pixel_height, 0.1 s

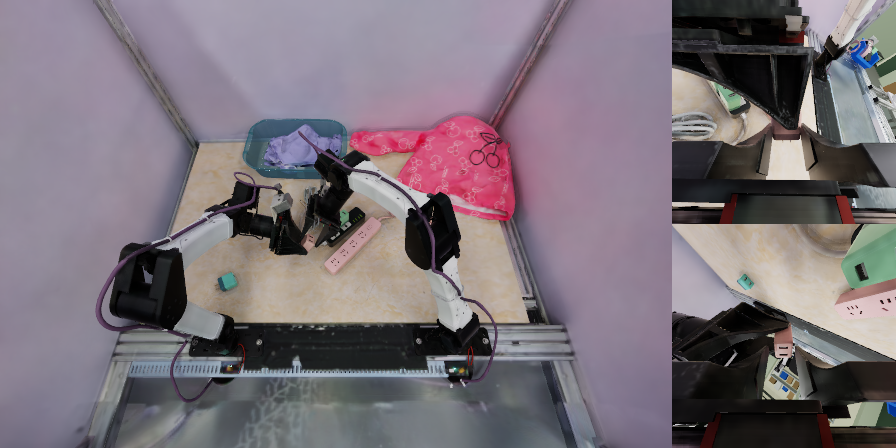R -92 706 356, -57 74 -35, 82 53 -22, 44. L -113 724 344, 96 28 -9, 5 -44 -89, 41. Camera 856, -3 87 49, 100 3 0

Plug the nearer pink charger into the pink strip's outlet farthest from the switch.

R309240141497498501499 L303244130500499501485
